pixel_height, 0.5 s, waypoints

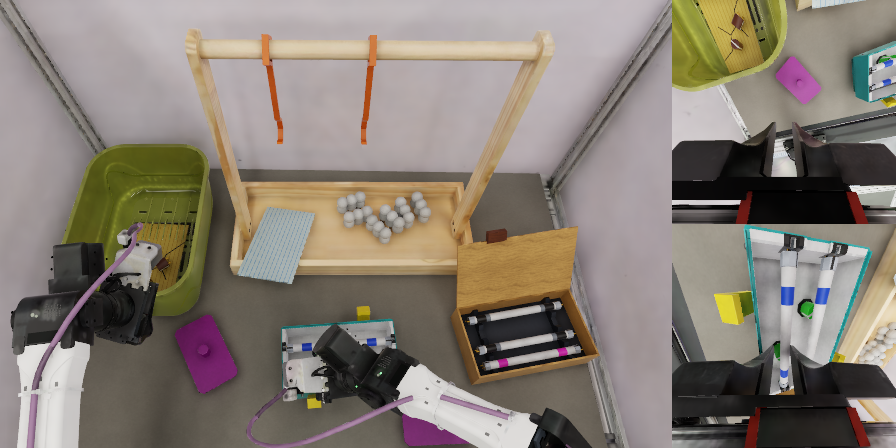R 27 953 221, -37 90 22, -9 -27 96, 26. L -330 799 263, 10 91 41, 97 0 -26, 26. Camera 1050, 1 86 50, 100 -1 0

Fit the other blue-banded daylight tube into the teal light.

R346372108445500498501 L140326251500500500500
